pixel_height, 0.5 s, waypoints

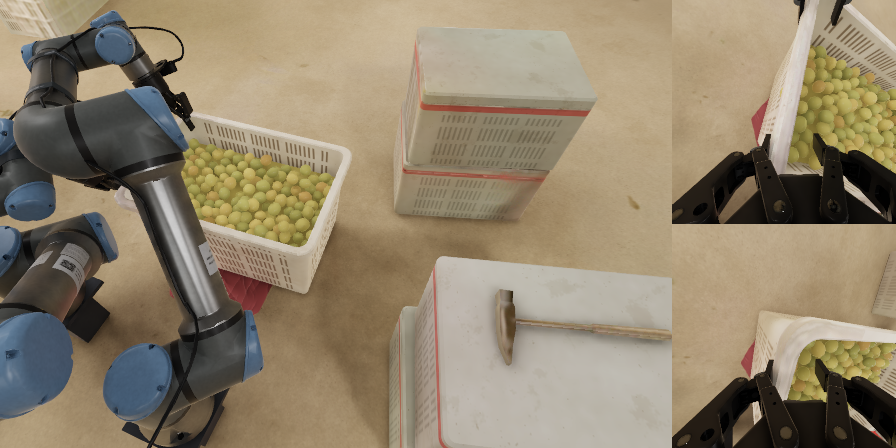R -437 793 885, 38 90 -22, 92 -40 -6, 57. L -507 789 672, 39 85 35, 92 -39 -5, 57. Camera 1073, 0 82 57, 100 0 0

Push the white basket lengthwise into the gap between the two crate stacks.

R183130279500500499499 L136186282500500500499
